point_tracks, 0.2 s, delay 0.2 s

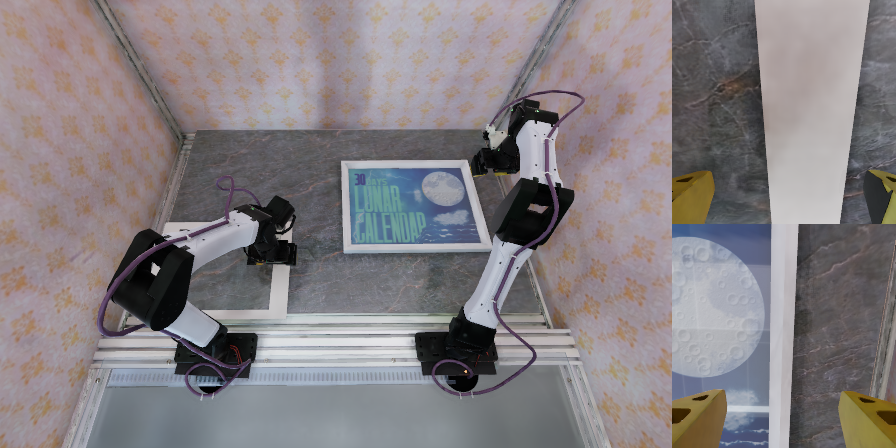R 451 -153 917, 1 30 95, 100 -3 0, 55. L -173 106 880, 1 45 89, 100 1 -1, 77. Camera 852, 0 -49 -87
0: (508.4, 151.6, 0.802)
1: (474.6, 173.0, 0.917)
2: (499.7, 172.3, 0.917)
10: (266.7, 244.4, 0.773)
11: (292.4, 261.0, 0.879)
12: (258.7, 260.7, 0.881)

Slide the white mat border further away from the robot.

0: (507.7, 154.7, 0.804)
1: (473.5, 176.9, 0.917)
2: (498.4, 176.2, 0.919)
10: (266.4, 245.3, 0.772)
11: (291.8, 262.0, 0.879)
12: (257.5, 262.3, 0.878)
